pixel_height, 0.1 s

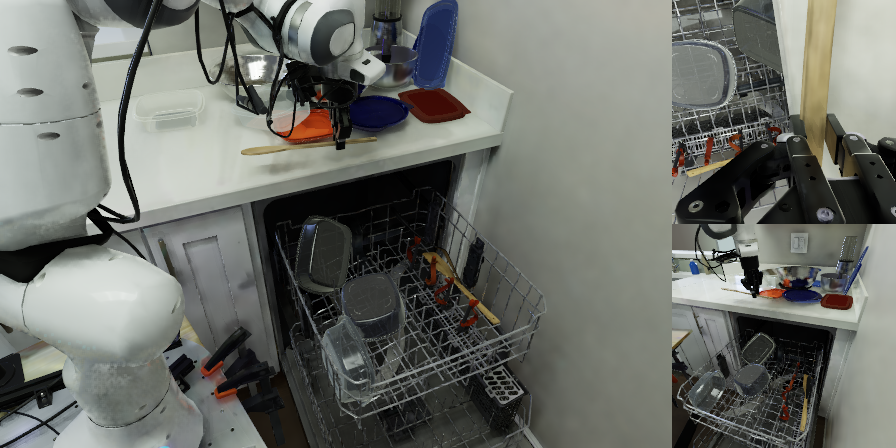R 0 477 869, -2 99 11, -22 -11 97, 21. Camera 547, -1 64 77, 100 1 0

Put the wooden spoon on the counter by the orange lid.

R330132080499492501480
